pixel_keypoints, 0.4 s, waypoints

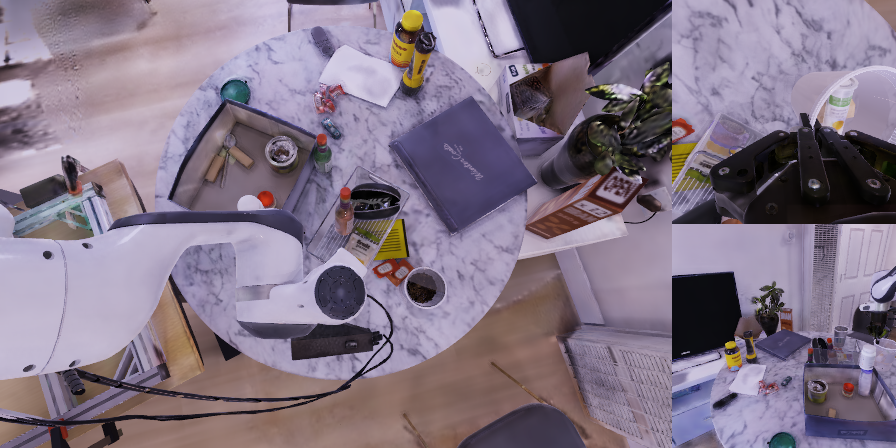R -54 166 773, -17 23 96, -98 4 -19, 4. Camera 942, 0 -22 -98

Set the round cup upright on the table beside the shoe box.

R483612539481614532474615534
